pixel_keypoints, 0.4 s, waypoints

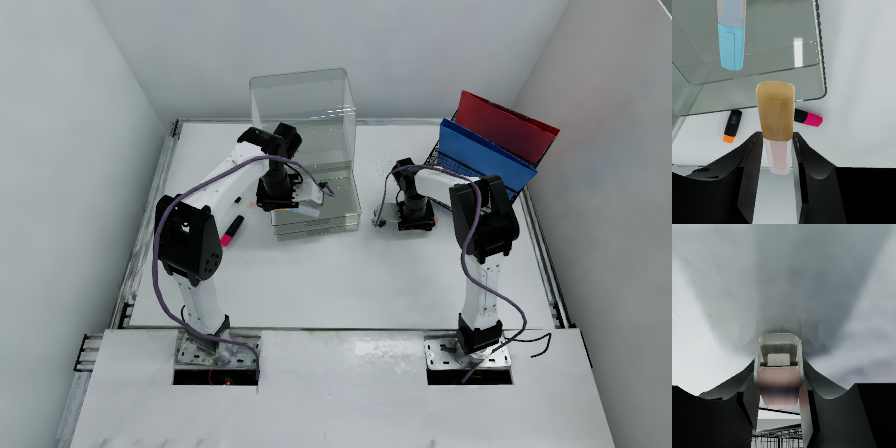R 264 -1 1088, 15 45 88, -10 -88 47, 26. L -169 -51 954, 4 43 90, -8 90 -43, 21. Camera 965, 0 -48 -88

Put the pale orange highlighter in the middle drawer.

R592469500591507502587491498 L486417531487459534491446526
